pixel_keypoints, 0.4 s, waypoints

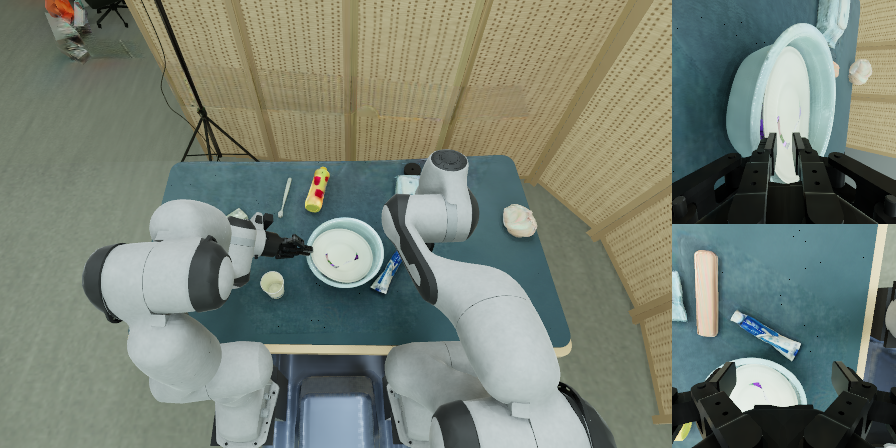R 222 43 1001, 1 51 86, 1 86 -51, 85. L -95 84 1178, 83 18 53, 55 -47 -69, 15. Camera 1188, -2 -50 -86

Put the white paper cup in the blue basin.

L407537475449546462441547485
